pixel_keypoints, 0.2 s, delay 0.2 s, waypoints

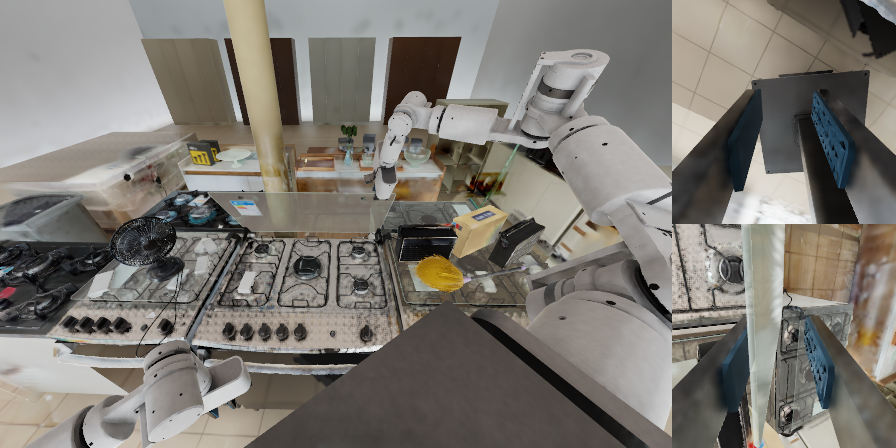R 148 -115 840, -2 40 92, -2 -92 40, 28. L -272 446 549, -5 77 64, 89 -26 38, 30. Base. Head -33 37. Camera 771, 0 -81 -59

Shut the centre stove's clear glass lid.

R546433484540472483539451489 L373753501398766498380781504 B500500500 E501500
